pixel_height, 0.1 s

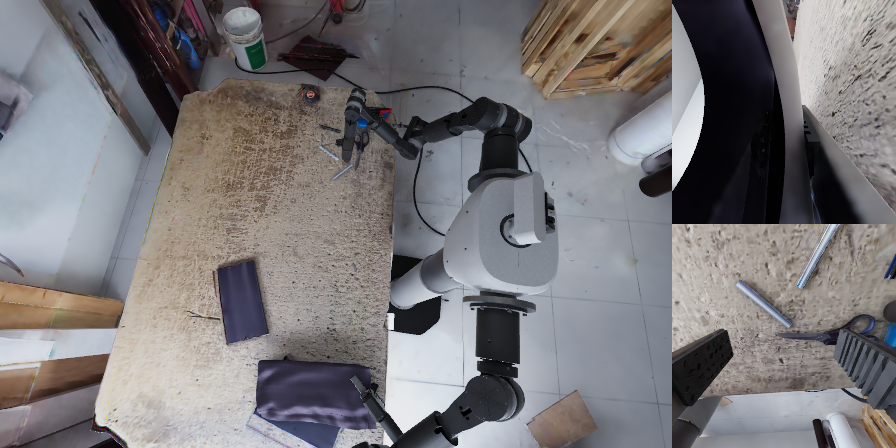R 58 1295 752, -2 100 2, 17 -2 99, 80. L 75 1333 -172, -62 0 79, 5 100 4, 17. Camera 1436, 0 95 31, 100 0 0

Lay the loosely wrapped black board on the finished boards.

R348152143500500500500 L350399111495495504483
